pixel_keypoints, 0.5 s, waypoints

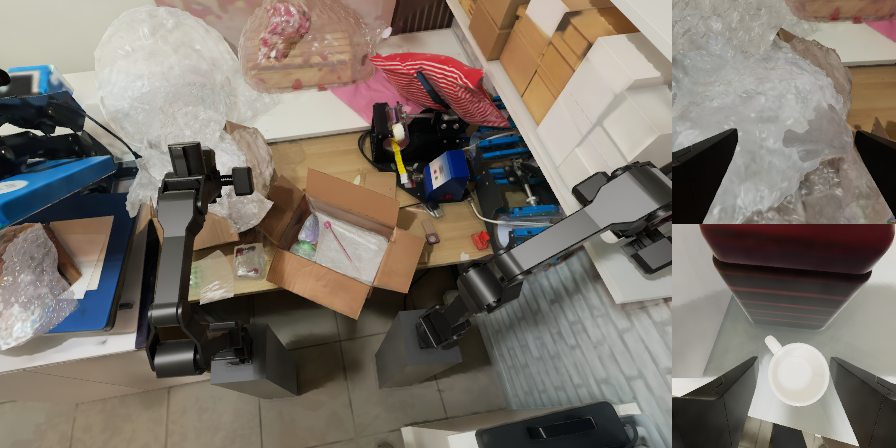R 539 9 668, 54 20 81, 39 80 -46, 51. L -282 -113 844, -5 -35 94, 100 -7 2, 86. Camera 952, -1 -49 -87

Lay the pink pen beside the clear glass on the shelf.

R762502450750493451779540449 L369449500
